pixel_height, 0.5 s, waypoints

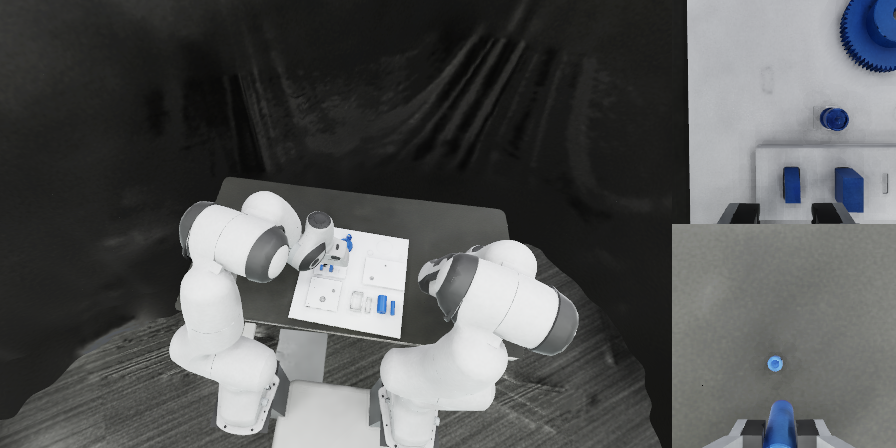R 413 1126 433, 0 100 1, 98 0 -18, 15. L -34 1158 555, -1 100 -1, 98 1 -19, 26. Camera 1215, 2 85 53, 100 -2 0

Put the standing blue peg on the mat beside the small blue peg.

R454300046498501500487 L321263056501499499501
